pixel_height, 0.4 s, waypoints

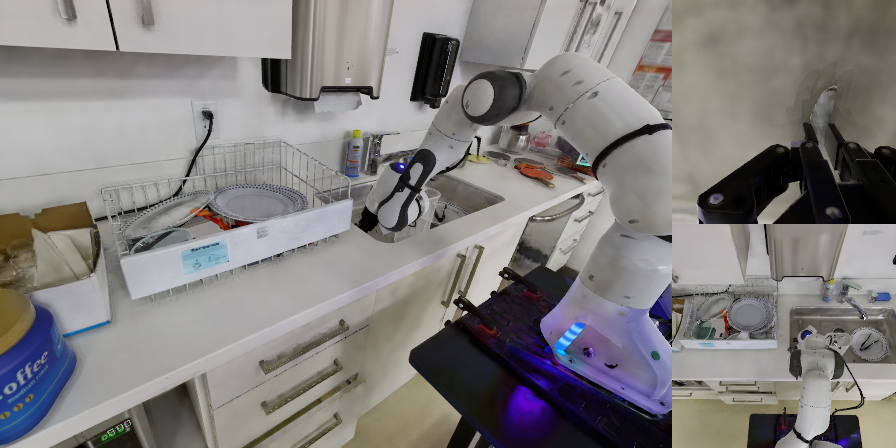R 142 637 1023, -23 93 30, -77 1 -63, 15. Camera 669, 4 50 87, 100 -9 0

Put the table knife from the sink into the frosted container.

R363228074498500498485
